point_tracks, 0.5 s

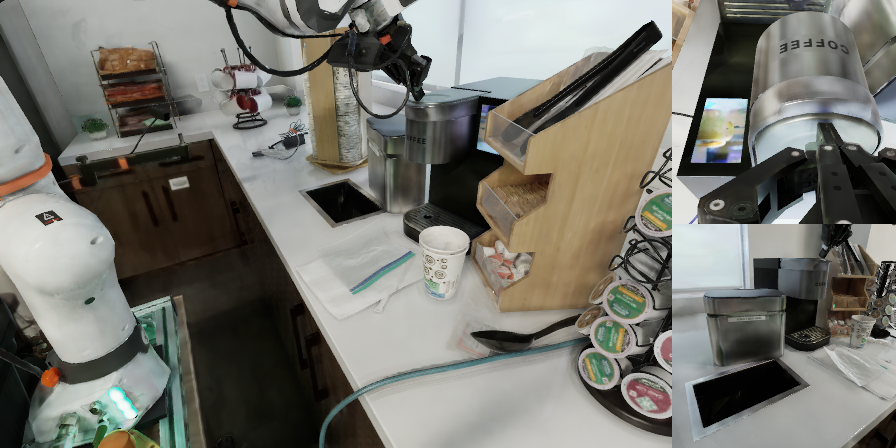R 166 -264 719, 55 53 65, -54 -38 76, 0. Camera 482, -8 -87 -49
0: (392.1, 42.4, 0.641)
1: (422.0, 94.0, 0.712)
2: (414.8, 93.0, 0.727)

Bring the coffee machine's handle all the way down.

0: (386.5, 28.3, 0.626)
1: (417.1, 83.7, 0.695)
2: (410.1, 83.0, 0.710)
